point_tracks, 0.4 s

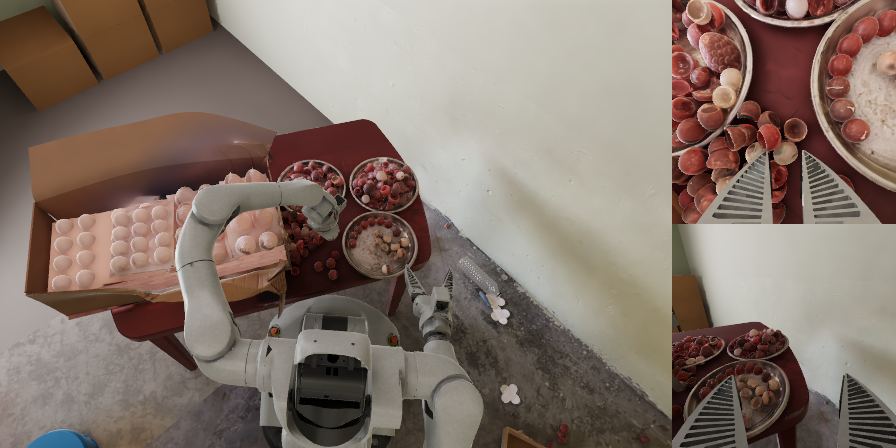R 276 138 1228, 8 -63 77, 100 9 -2, 119. L -32 34 1465, 3 25 97, 78 60 -18, 34. Camera 1328, 2 -50 -87
0: (432.5, 301.6, 1.136)
1: (405.1, 268.0, 1.230)
2: (451.8, 272.5, 1.226)
10: (324.9, 225.3, 1.349)
11: (332.9, 238.2, 1.460)
12: (321.0, 229.0, 1.470)

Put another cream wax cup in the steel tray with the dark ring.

10: (325.4, 226.6, 1.363)
11: (333.5, 239.4, 1.474)
12: (321.4, 230.1, 1.485)
